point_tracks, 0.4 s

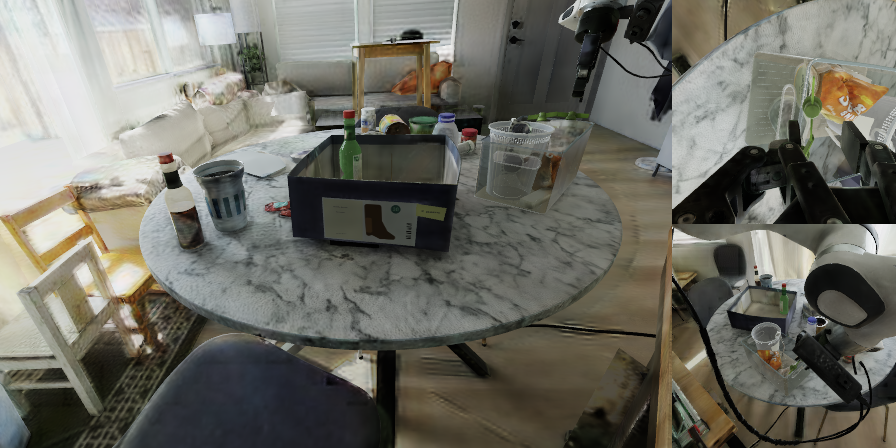R 545 -303 782, -24 97 5, -52 -8 -85, 36. Camera 339, -6 -87 -49
0: (594.1, 35.3, 0.776)
1: (578.2, 93.8, 0.806)
2: (580.2, 83.4, 0.758)

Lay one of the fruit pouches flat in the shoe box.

0: (590.3, 53.8, 0.774)
1: (574.0, 111.7, 0.804)
2: (576.4, 102.5, 0.756)
